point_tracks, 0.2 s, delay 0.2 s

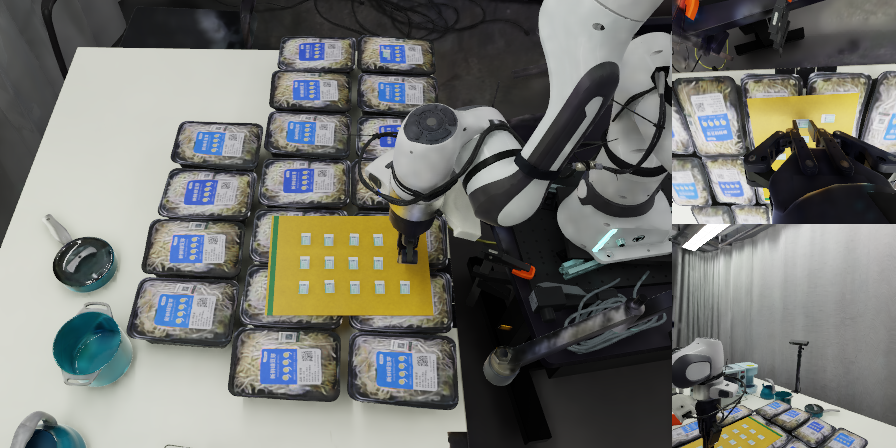R 123 51 1073, 0 54 84, -5 84 -54, 24. Camera 1036, 0 -55 -84
0: (411.4, 215.9, 0.972)
1: (403.9, 241.8, 1.085)
2: (404.1, 263.1, 1.062)

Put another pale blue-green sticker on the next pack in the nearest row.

0: (407.5, 154.7, 1.018)
1: (400.8, 191.3, 1.124)
2: (401.0, 199.9, 1.113)
